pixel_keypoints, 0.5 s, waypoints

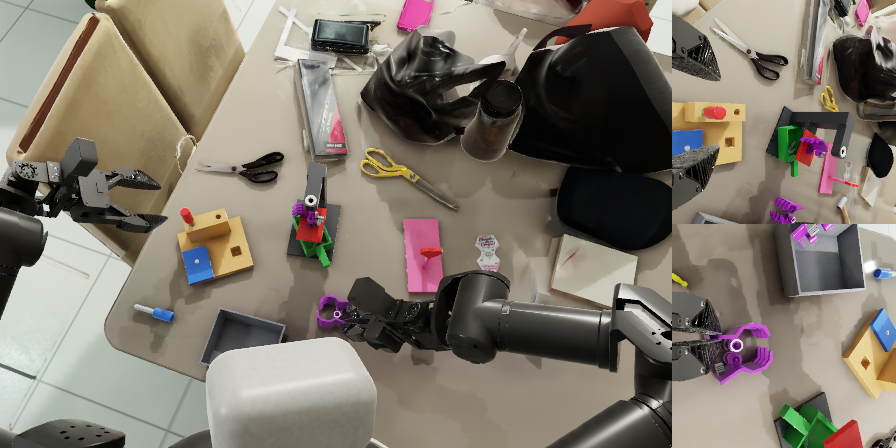R 21 199 1141, -54 12 84, 43 -81 39, 4. L -332 -40 1089, 71 6 70, 31 86 -39, 65. Camera 1164, 1 -42 -91

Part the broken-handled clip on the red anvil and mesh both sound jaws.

R548645504511648505515637503 L264460500331499499323439501
